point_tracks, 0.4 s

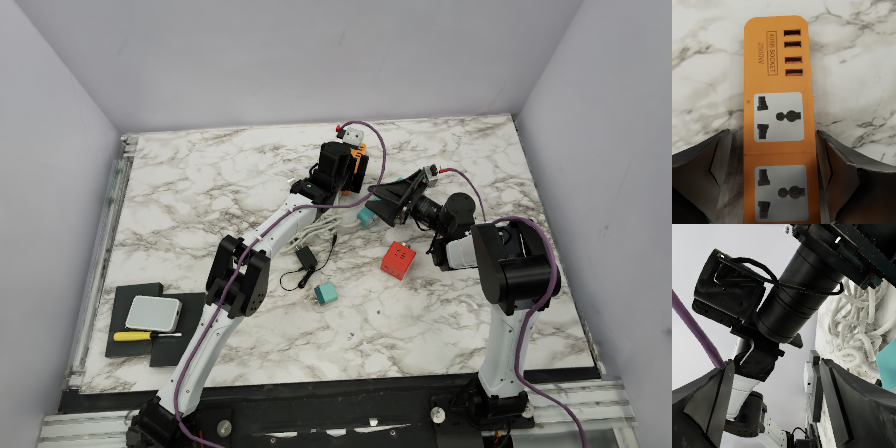R 86 -64 879, -81 -54 22, 0 39 92, 72. L 28 -144 1050, 31 -50 81, 93 32 -17, 69. Camera 889, -1 -45 -89
0: (419.8, 224.3, 0.853)
1: (376.0, 186.2, 0.837)
2: (372.3, 204.7, 0.922)
10: (332.1, 189.7, 0.953)
11: (361.9, 175.6, 1.043)
12: (331.1, 165.9, 1.058)

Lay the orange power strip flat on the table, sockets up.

10: (330.2, 184.7, 0.915)
11: (361.6, 170.7, 1.004)
12: (329.3, 161.1, 1.020)
